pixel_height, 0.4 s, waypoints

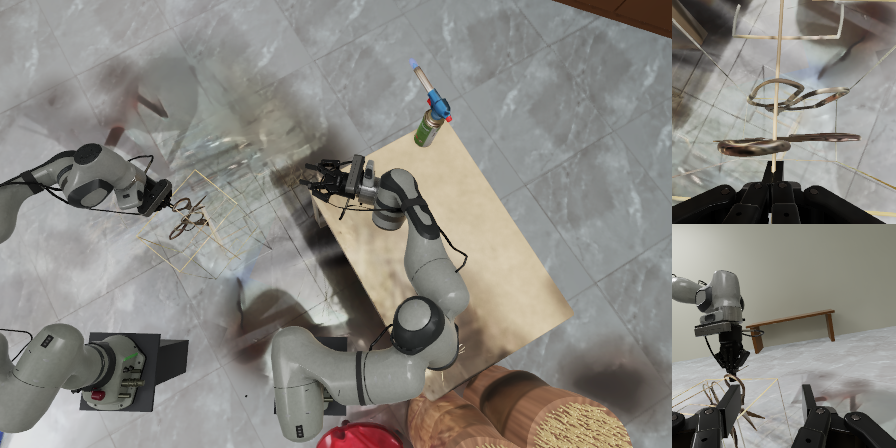R -95 1177 392, -96 0 27, 26 18 95, 53. L -558 1302 325, 24 96 -17, -58 0 -82, 2. Camera 1347, 0 98 20, 100 0 0

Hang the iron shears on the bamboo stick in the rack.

R306174170500500500499 L171206034500500500498
